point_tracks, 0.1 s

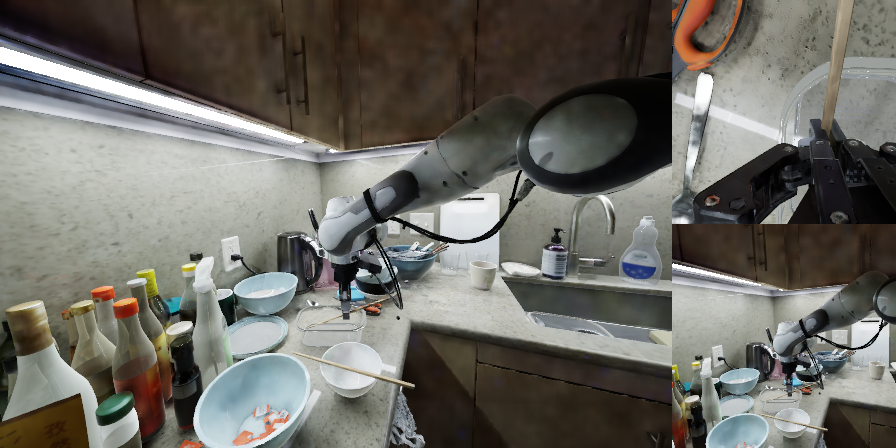R 30 269 682, 5 99 15, -3 15 -99, 6. Camera 571, -5 -99 -15
0: (344.3, 276.0, 0.663)
1: (346.0, 312.0, 0.695)
2: (346.2, 316.8, 0.669)

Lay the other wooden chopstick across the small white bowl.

0: (346.4, 265.3, 0.648)
1: (347.8, 303.2, 0.676)
2: (348.0, 306.7, 0.656)
